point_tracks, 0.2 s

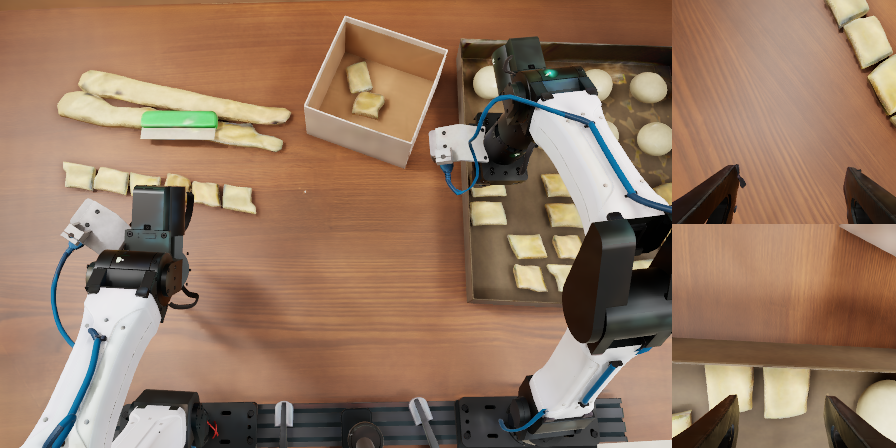R 220 -86 879, -13 26 96, -4 -96 26, 44. L -302 41 819, -55 -7 83, 51 -82 27, 52. Camera 919, -1 -29 -96
0: (511.3, 136.5, 0.764)
1: (480.4, 187.9, 0.871)
2: (476.1, 149.1, 0.887)
10: (149.5, 263.1, 0.719)
11: (141.7, 231.8, 0.829)
12: (111.1, 273.3, 0.809)

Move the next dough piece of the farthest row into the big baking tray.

0: (489.4, 124.8, 0.730)
1: (457.6, 176.8, 0.839)
2: (455.4, 135.1, 0.853)
10: (149.7, 263.1, 0.719)
11: (142.0, 231.7, 0.829)
12: (111.1, 273.5, 0.809)
